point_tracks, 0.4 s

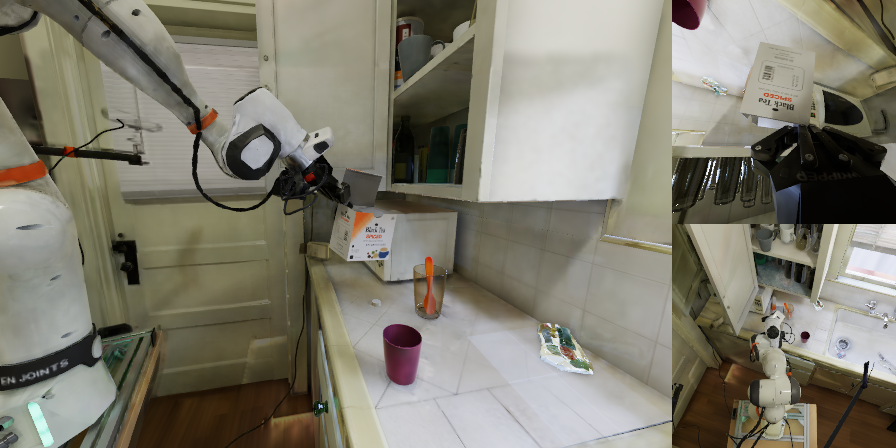R 33 -48 665, 60 58 54, -57 -15 80, 0. Camera 384, -1 -98 -18
0: (319.5, 175.5, 0.600)
1: (350.4, 206.6, 0.657)
2: (345.8, 205.9, 0.673)

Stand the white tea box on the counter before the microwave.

0: (318.6, 196.3, 0.631)
1: (349.6, 222.8, 0.688)
2: (345.3, 221.8, 0.704)
